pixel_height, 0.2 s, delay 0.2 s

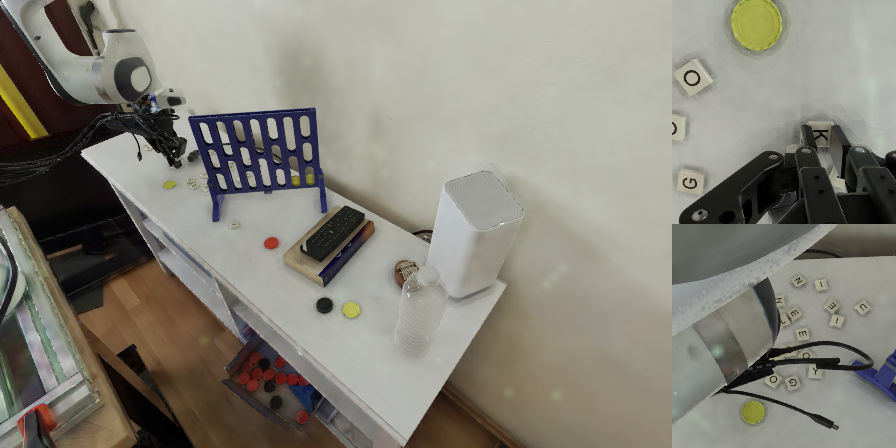R -482 555 838, 0 100 -1, -93 0 37, 18. Camera 569, -2 70 72, 100 3 0

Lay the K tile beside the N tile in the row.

R167149050500552500483
